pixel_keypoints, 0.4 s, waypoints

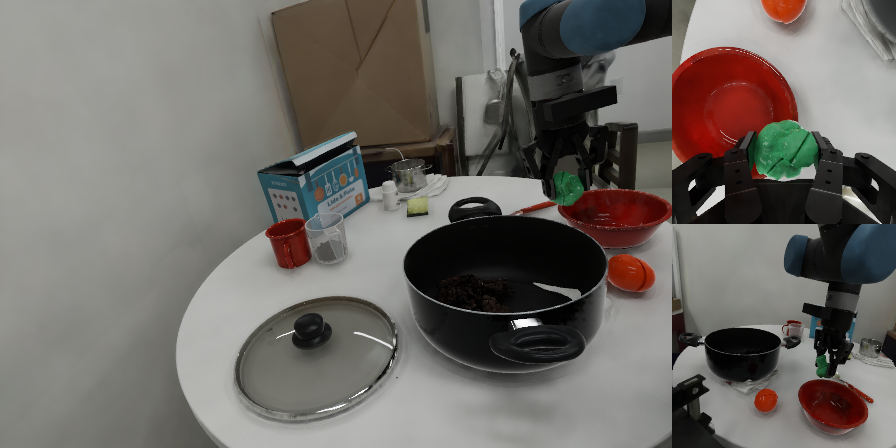R 397 -66 689, 29 91 30, -96 26 12, 47. Camera 405, -21 -89 -40

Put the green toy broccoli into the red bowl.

R786345428790453448771456449
